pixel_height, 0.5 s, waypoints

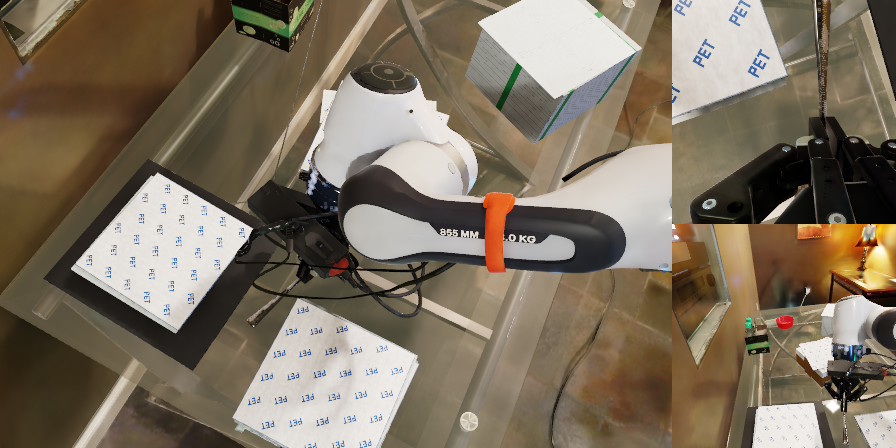R 2 784 314, -22 94 -26, -71 2 70, 7. Camera 801, 5 89 45, 100 -6 0

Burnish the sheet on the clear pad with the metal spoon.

R306268018505498499493
